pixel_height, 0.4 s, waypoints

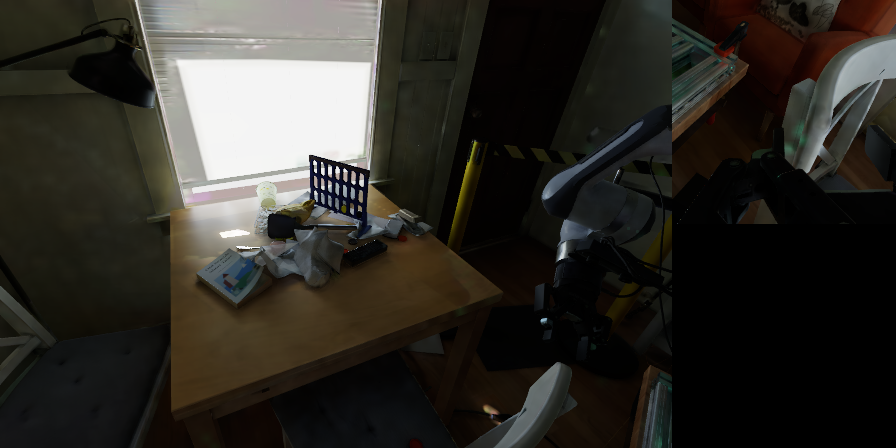R 427 489 388, -47 42 -78, -87 -36 33, 63. Camera 662, 1 52 85, 100 -2 0

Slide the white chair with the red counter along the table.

R560359145469521501499
